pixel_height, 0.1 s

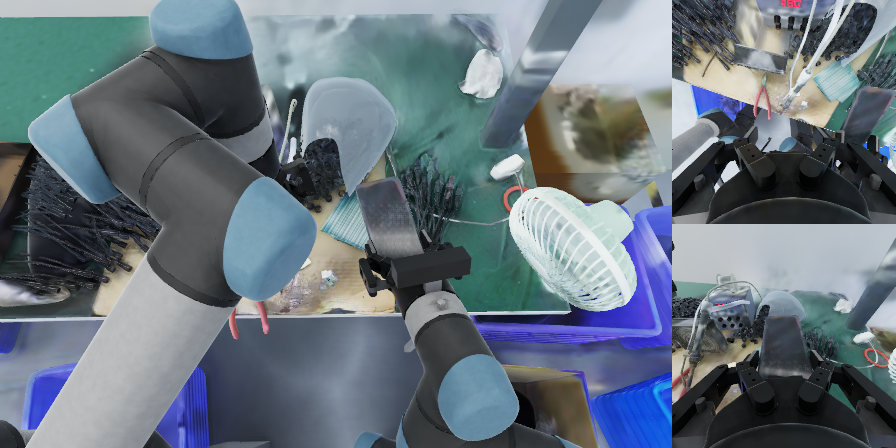R 97 599 248, -17 52 83, 98 0 20, 77. L -97 520 246, 6 98 -17, 93 1 36, 85. Camera 748, 0 91 42, 100 0 0

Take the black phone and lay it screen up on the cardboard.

R376237163500488500491 L319210213501501500500
